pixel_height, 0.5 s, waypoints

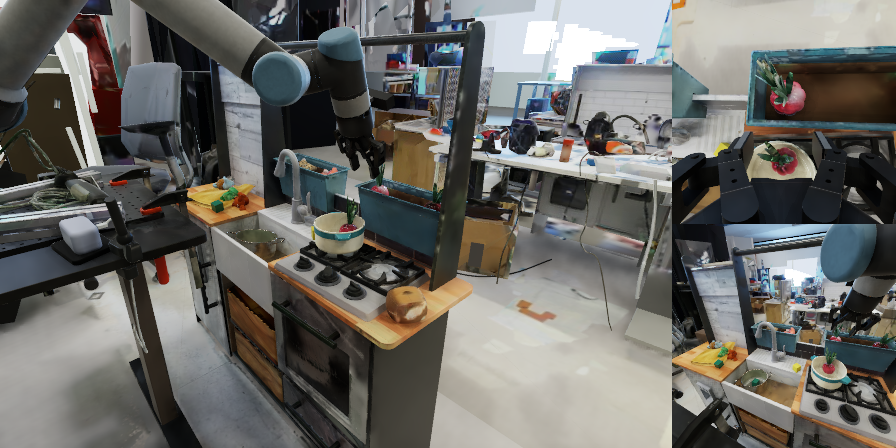R 66 223 859, 21 90 38, 69 14 -71, 52. Camera 451, 0 39 92, 100 0 0

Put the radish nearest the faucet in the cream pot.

R374172210499519497501
